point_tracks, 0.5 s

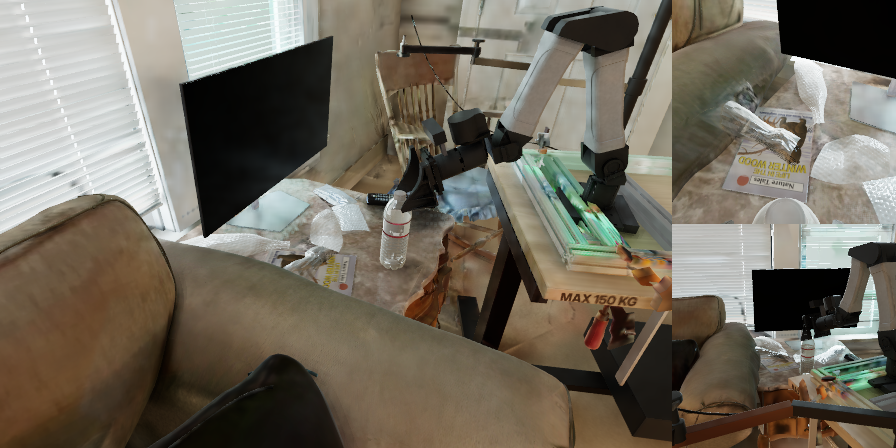R 152 -53 909, -92 36 15, -6 -52 85, 73. Camera 638, 0 -84 -55
0: (453.9, 180.9, 0.891)
1: (407.3, 210.7, 0.869)
2: (399.0, 191.5, 0.949)

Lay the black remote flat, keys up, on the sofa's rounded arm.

0: (461.2, 168.0, 0.874)
1: (413.6, 197.4, 0.851)
2: (404.4, 178.7, 0.931)
